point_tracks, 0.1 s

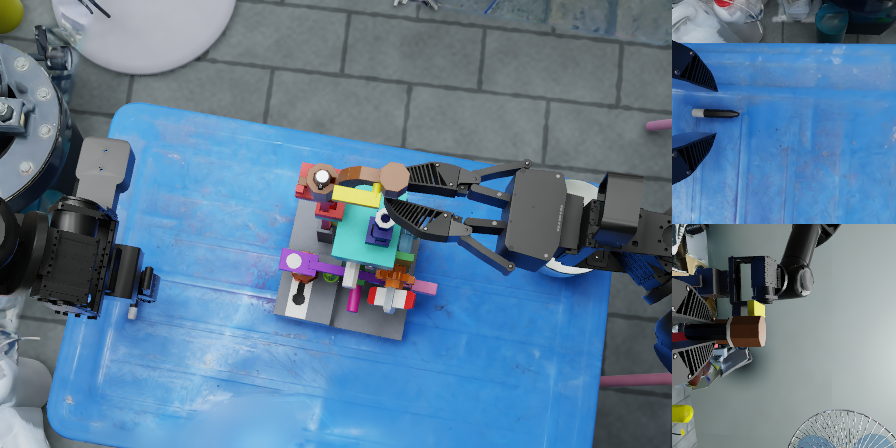R 57 -26 821, -98 -19 5, 20 -96 21, 14. L -241 73 1045, 0 21 98, 99 14 -3, 35. Camera 1089, 0 -21 -98
0: (531.7, 220.2, 0.814)
1: (396.3, 212.7, 0.817)
2: (403.2, 177.1, 0.824)
10: (99.7, 270.7, 0.928)
11: (149.7, 291.0, 1.045)
12: (102.3, 284.1, 1.046)

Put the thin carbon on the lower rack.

0: (531.8, 220.2, 0.814)
1: (397.8, 205.3, 0.818)
2: (401.9, 184.2, 0.823)
10: (99.4, 268.8, 0.926)
11: (149.8, 289.0, 1.043)
12: (102.2, 282.0, 1.045)
